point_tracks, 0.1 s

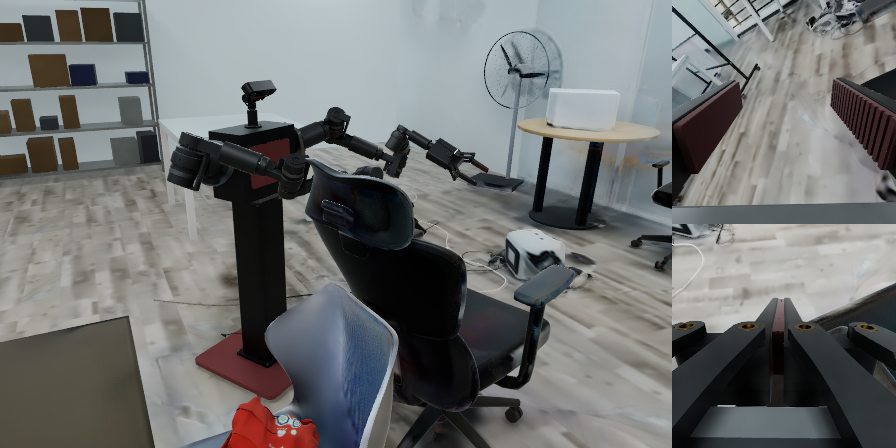R 341 28 2009, 68 58 45, 30 33 -89, 0. L 546 -178 1908, 77 55 -32, -64 68 -36, 70. Camera 1393, 0 -94 -34
0: (403.1, 213.2, 1.956)
1: (420.8, 230.2, 2.018)
2: (423.1, 231.9, 2.000)
10: (453.9, 160.4, 1.946)
11: (474.5, 184.4, 1.892)
12: (487.2, 169.0, 1.924)

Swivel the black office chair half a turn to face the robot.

0: (400.3, 213.6, 1.952)
1: (417.8, 231.0, 2.014)
2: (420.0, 232.7, 1.996)
10: (454.5, 159.6, 1.947)
11: (474.7, 183.9, 1.892)
12: (487.7, 168.5, 1.924)
